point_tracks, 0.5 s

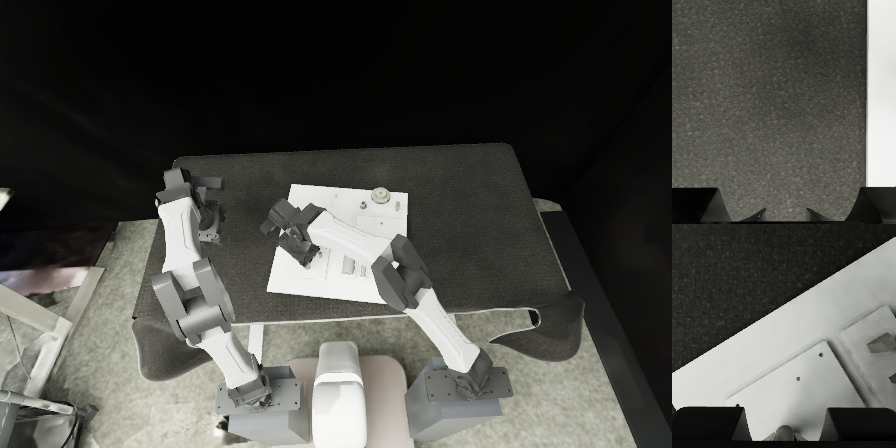R -83 111 1076, -22 36 91, 62 -66 42, 13. L -320 50 1003, 6 20 98, 100 6 -7, 33. Camera 996, -3 -55 -84
0: (313.9, 250.9, 0.967)
1: (302.7, 267.7, 1.069)
2: (310.4, 259.4, 1.083)
10: (194.9, 235.1, 0.886)
11: (224.0, 243.6, 1.001)
12: (204.2, 242.2, 1.005)

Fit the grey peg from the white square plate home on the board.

0: (318.4, 255.5, 0.966)
1: (306.9, 268.7, 1.071)
2: (311.6, 263.7, 1.080)
10: (194.8, 235.2, 0.886)
11: (224.0, 243.6, 1.001)
12: (204.3, 242.2, 1.005)
